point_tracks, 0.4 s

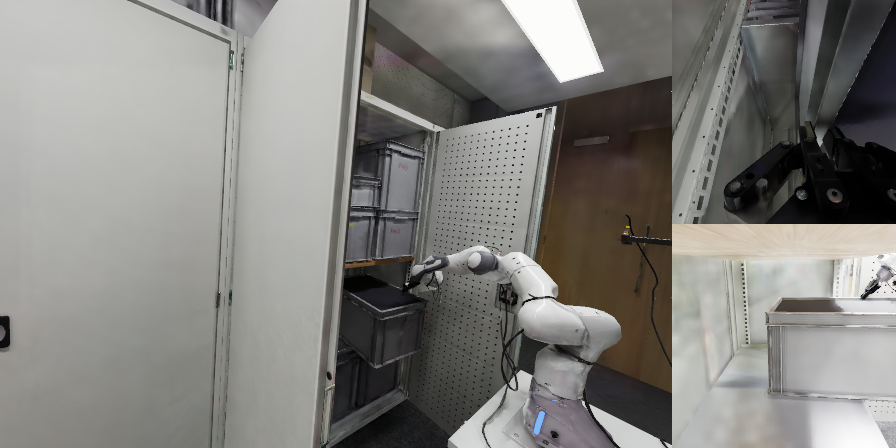R 458 441 1600, -38 70 60, -85 -2 -52, 16. Camera 854, 9 -99 -8
0: (415.4, 280.2, 1.528)
1: (406.7, 290.1, 1.610)
2: (403.0, 290.7, 1.591)

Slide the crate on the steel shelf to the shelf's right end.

0: (419.5, 279.3, 1.562)
1: (409.5, 288.4, 1.643)
2: (407.4, 288.7, 1.632)
